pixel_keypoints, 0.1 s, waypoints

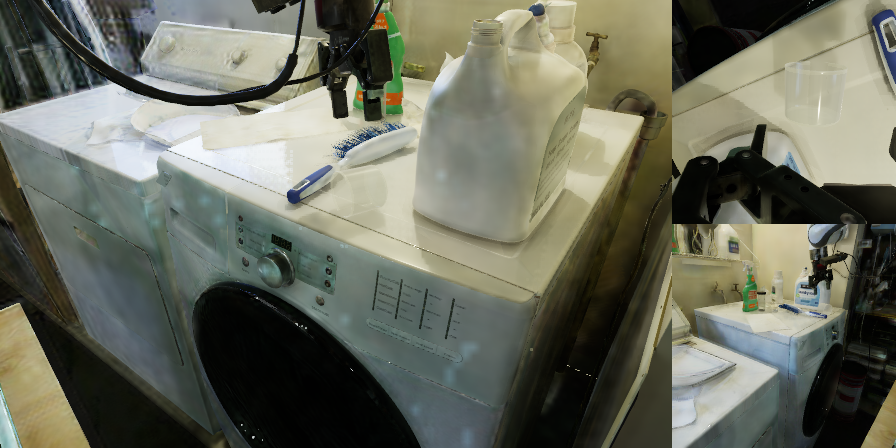R 27 -138 614, 11 94 31, -43 -24 87, 88. Camera 347, -3 -84 -55

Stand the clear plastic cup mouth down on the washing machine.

R522251533551396533513383529
